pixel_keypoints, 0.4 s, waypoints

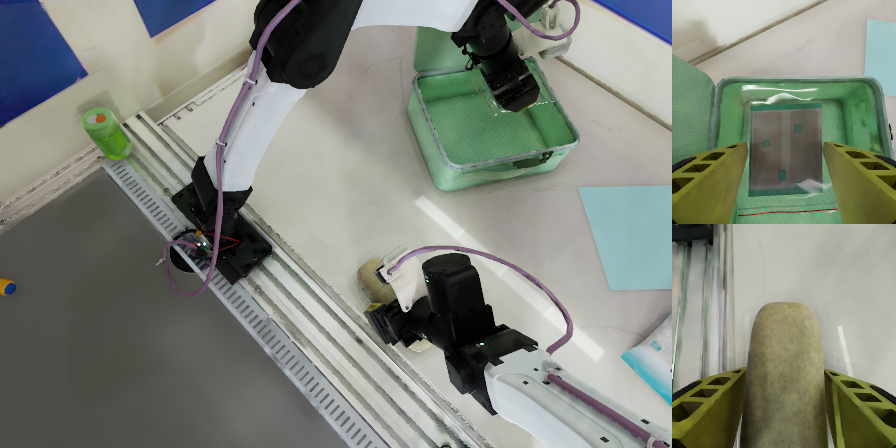R 90 117 690, -38 -13 91, 80 -53 27, 63. L 312 -244 758, 57 22 79, 23 88 -42, 69. Camera 692, 1 -43 -90

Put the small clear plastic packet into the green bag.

R600646500537630501574589499 L649268555676344552658293547
